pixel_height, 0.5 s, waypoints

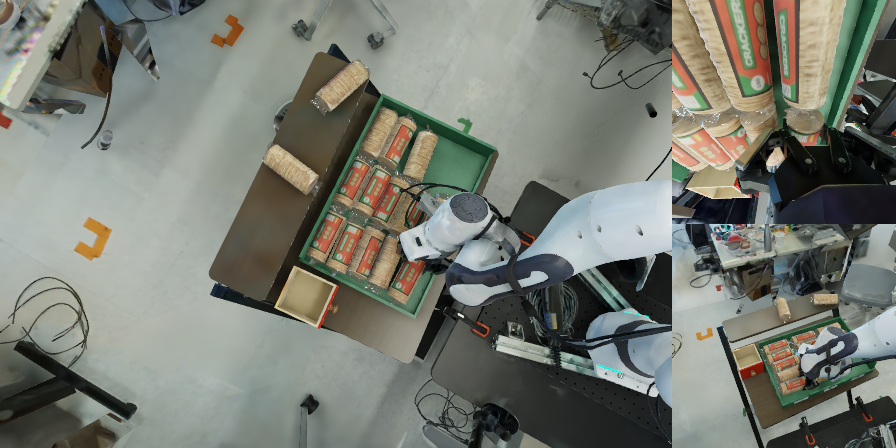R 201 1182 44, -15 95 -27, 88 0 -48, 54. Camera 1225, 0 99 12, 100 0 0

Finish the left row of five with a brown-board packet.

R416264044500500500465
